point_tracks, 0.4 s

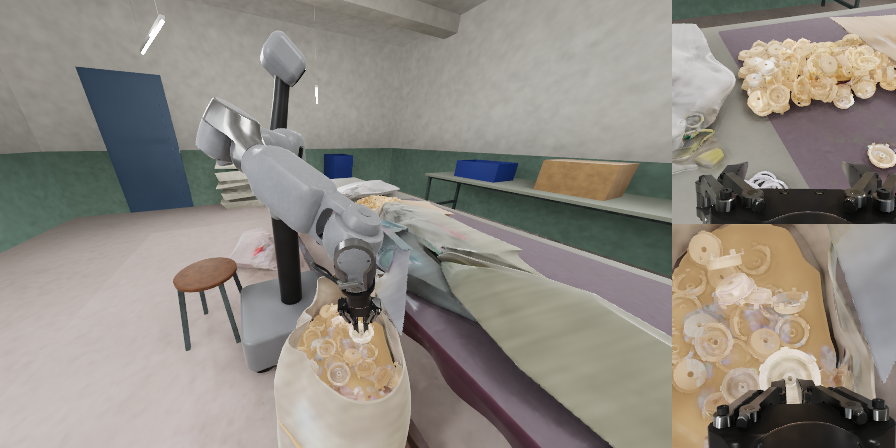R 61 258 503, 12 82 56, 99 -7 -10, 10. L -158 -345 1506, 80 56 19, -1 34 -94, 88. Camera 471, 1 -93 -37
0: (358.7, 300.5, 0.436)
1: (355.1, 331.0, 0.505)
2: (367.7, 330.8, 0.502)
10: (300.2, 166.0, 1.483)
11: (313.2, 177.2, 1.455)
12: (314.9, 175.4, 1.557)

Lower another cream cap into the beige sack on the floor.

0: (359.9, 309.7, 0.446)
1: (357.2, 338.4, 0.514)
2: (367.7, 338.3, 0.512)
